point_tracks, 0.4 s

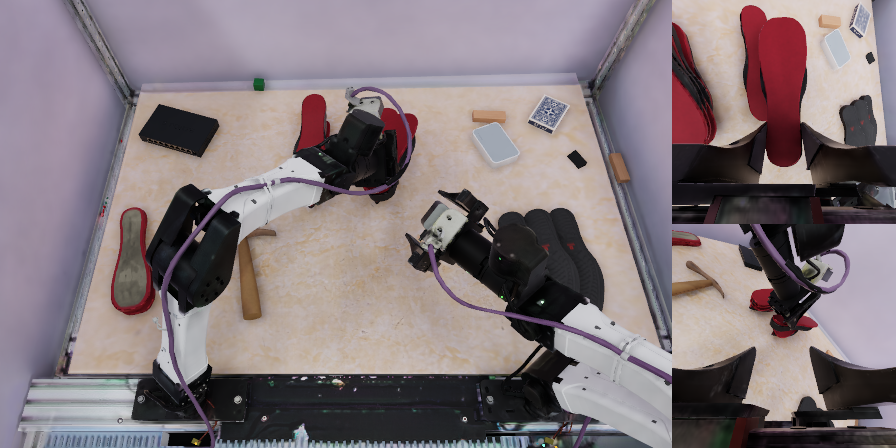R 153 -12 859, -65 -57 51, 59 -80 -14, 87. L 93 -104 1004, 43 -26 86, 90 3 -44, 53. Camera 956, -3 -49 -87
0: (483.1, 259.6, 0.798)
1: (407.4, 242.0, 0.867)
2: (446.1, 191.3, 0.851)
10: (359.0, 182.8, 0.900)
11: (400.7, 171.3, 0.988)
12: (365.9, 171.7, 1.020)

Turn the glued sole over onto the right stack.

0: (488.0, 249.9, 0.779)
1: (417.2, 229.5, 0.865)
2: (468.9, 198.3, 0.880)
10: (380.1, 178.5, 0.939)
11: (394.6, 160.4, 1.045)
12: (370.3, 158.2, 1.050)
